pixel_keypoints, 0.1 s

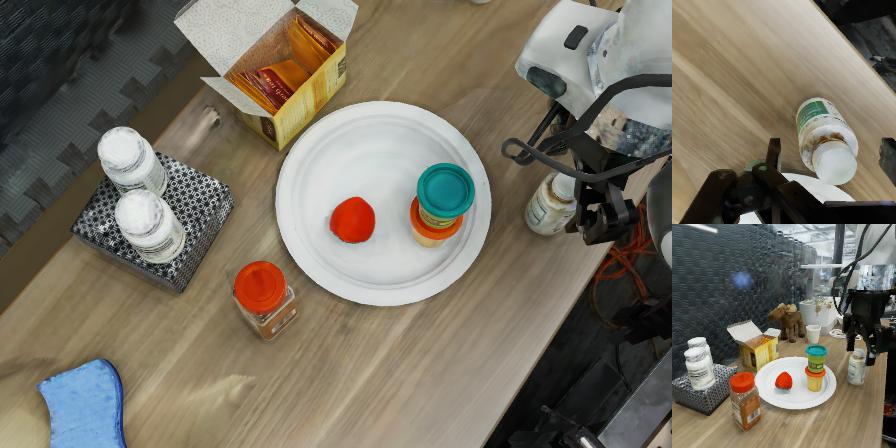R 214 -32 706, 0 33 94, 16 93 -33, 69. Camera 736, 0 -32 -95

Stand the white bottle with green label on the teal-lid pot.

R764377529716424515730495534
